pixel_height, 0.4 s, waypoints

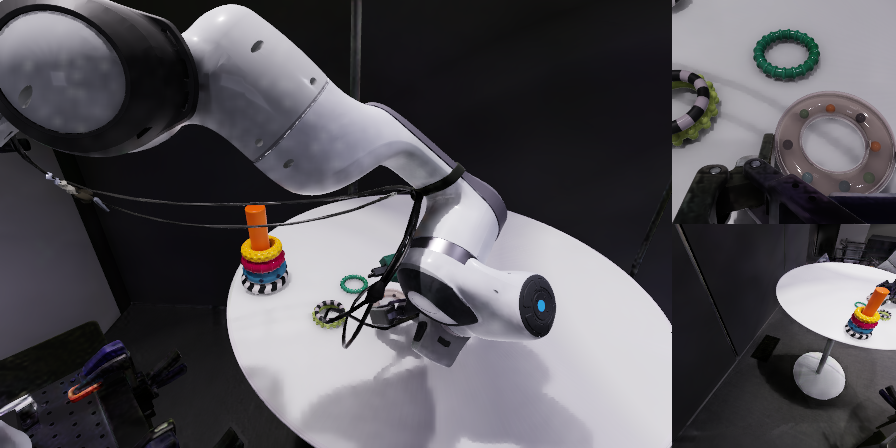R 105 483 536, -35 62 70, 90 1 44, 86. Camera 494, -1 48 88, 100 2 0

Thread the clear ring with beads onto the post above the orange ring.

R392305012501500499456
